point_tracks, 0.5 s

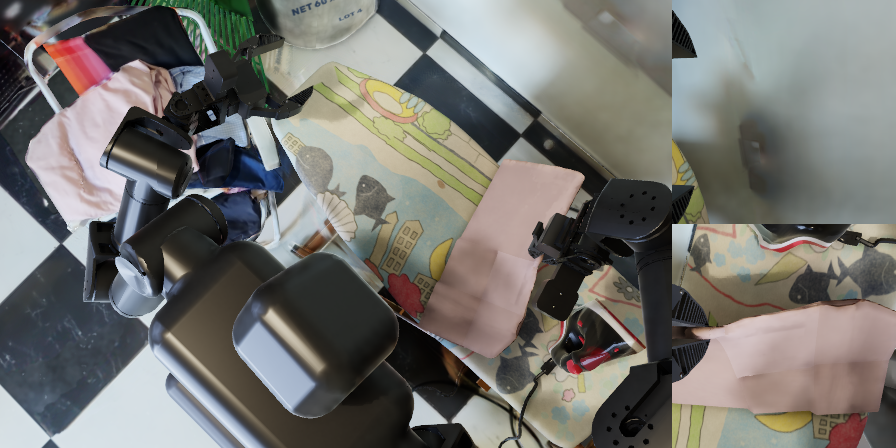R 351 48 1071, 0 17 99, -88 -47 8, 9. L -54 -279 1089, 83 -45 32, 51 86 -10, 94. Camera 1221, 0 -17 -99
0: (569.2, 242.4, 0.953)
1: (550.9, 256.5, 1.070)
2: (535.4, 248.4, 1.072)
10: (243.5, 89.3, 1.051)
11: (321.3, 90.2, 1.083)
12: (288.0, 35.2, 1.095)

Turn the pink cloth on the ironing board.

0: (564.9, 232.3, 0.926)
1: (544.3, 246.4, 1.043)
2: (533.4, 240.6, 1.045)
